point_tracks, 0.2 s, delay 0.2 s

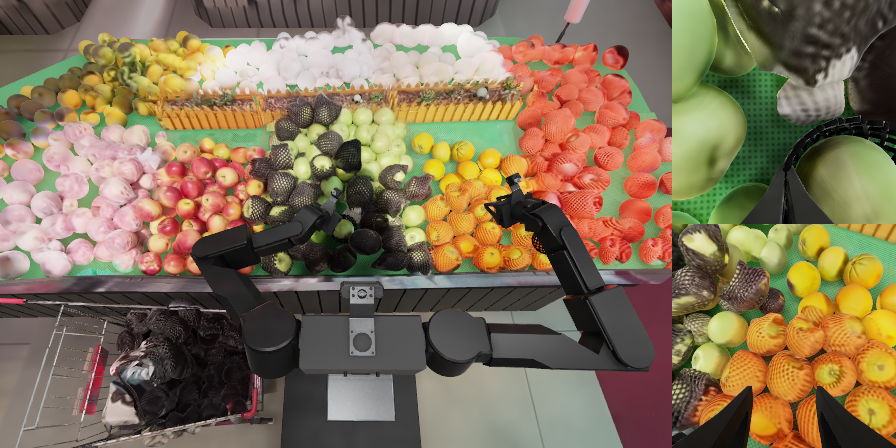R 449 -59 1039, -35 -27 90, 88 -42 22, 41. L -7 -18 1227, 40 0 92, 78 53 -34, 1. Camera 1121, -1 -46 -89
0: (528.2, 213.6, 0.931)
1: (485.1, 207.8, 1.032)
2: (502.0, 199.1, 1.045)
10: (318.2, 218.1, 1.117)
11: (336.4, 220.5, 1.223)
12: (331.5, 217.1, 1.231)

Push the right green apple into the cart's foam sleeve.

0: (571.3, 224.0, 0.928)
1: (526.8, 217.0, 1.036)
2: (544.9, 211.6, 1.046)
10: (322.2, 221.4, 1.130)
11: (339.5, 223.5, 1.237)
12: (335.0, 220.4, 1.244)
